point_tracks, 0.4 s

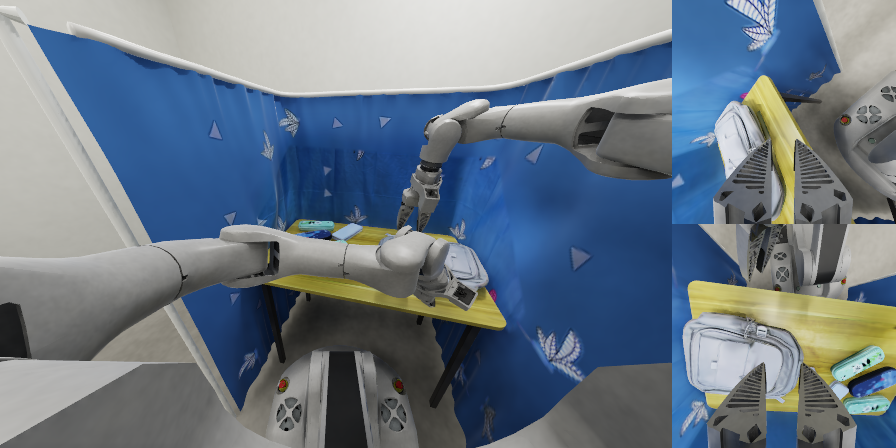R 269 22 697, -1 77 64, -99 -9 10, 60. L 310 226 585, 46 53 71, -61 77 -18, 39. Base. Camera 576, 0 -89 -46
0: (417.9, 202.9, 0.620)
1: (419.8, 231.1, 0.693)
2: (397.6, 229.1, 0.701)
10: (431.9, 285.1, 0.500)
11: (430.8, 304.7, 0.580)
12: (440.5, 288.7, 0.591)
base: (0.000, 0.000, 0.000)

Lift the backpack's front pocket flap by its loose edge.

0: (418.0, 202.9, 0.620)
1: (419.8, 231.1, 0.693)
2: (397.6, 229.0, 0.701)
base: (0.019, -0.005, 0.016)
